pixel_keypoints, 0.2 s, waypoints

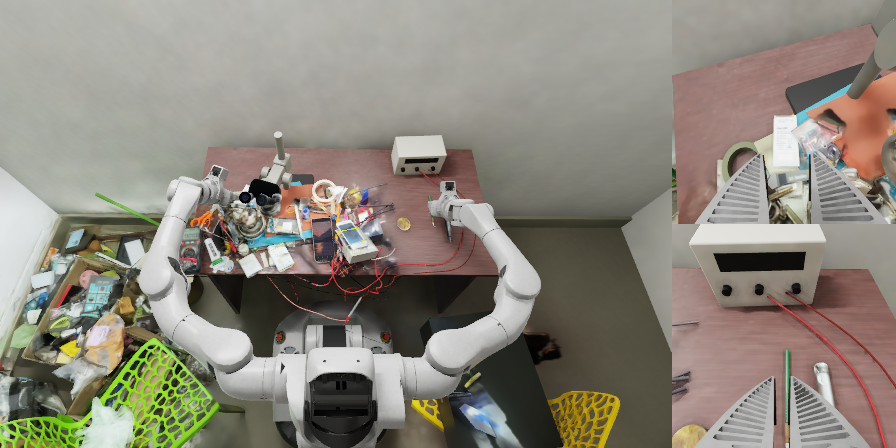R 392 -81 1557, -2 -13 99, 100 -1 2, 15. L -390 -114 1502, 17 -4 98, 93 32 -15, 49. Camera 1388, 2 -48 -88

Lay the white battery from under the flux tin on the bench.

R603473461587469463598468464 L386455500407459501393453499
